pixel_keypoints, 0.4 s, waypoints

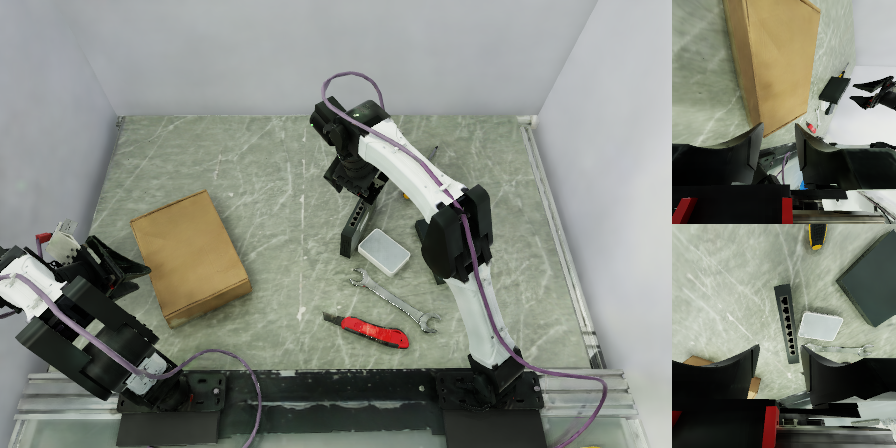R 42 -64 989, 18 22 96, 83 49 -27, 65. L -389 102 900, 40 -20 89, 62 -65 -43, 51. Camera 958, 1 -52 -85

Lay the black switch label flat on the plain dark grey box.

R518455512506469508539488516 L247610500308563501294593499
